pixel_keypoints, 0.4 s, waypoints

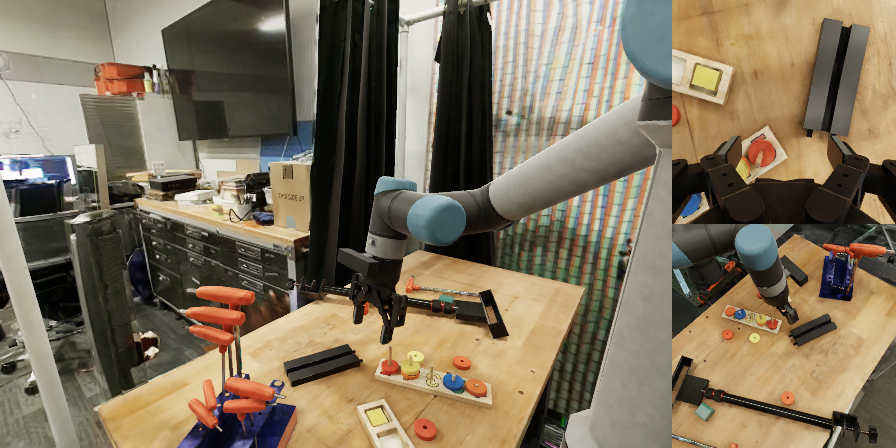R 70 211 660, -15 98 15, -56 -21 80, 77. Camera 465, -2 -97 -24

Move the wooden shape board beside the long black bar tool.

R562642303554769288531714325
